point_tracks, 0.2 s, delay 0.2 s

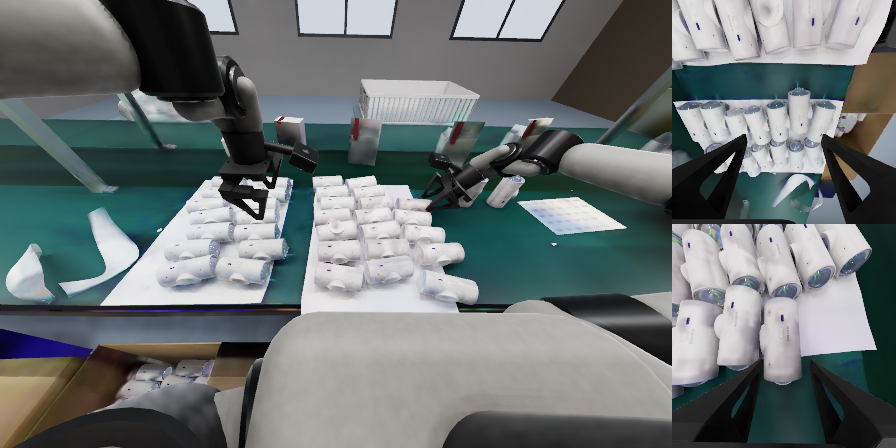R 267 -65 545, -59 50 63, 12 -72 69, 57. L -141 -50 372, -3 67 74, -1 74 -67, 89. Base. Camera 390, 2 -69 -72
0: (471.4, 173.9, 0.469)
1: (431.0, 210.5, 0.518)
2: (425.3, 193.6, 0.571)
10: (244.6, 137.3, 0.283)
11: (256.5, 218.5, 0.336)
12: (271.3, 182.2, 0.409)
base: (0.000, 0.000, 0.000)

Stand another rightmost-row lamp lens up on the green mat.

0: (466.7, 178.3, 0.478)
1: (427.8, 214.1, 0.526)
2: (422.2, 197.1, 0.580)
10: (244.8, 137.4, 0.283)
11: (256.5, 218.6, 0.336)
12: (271.3, 182.2, 0.409)
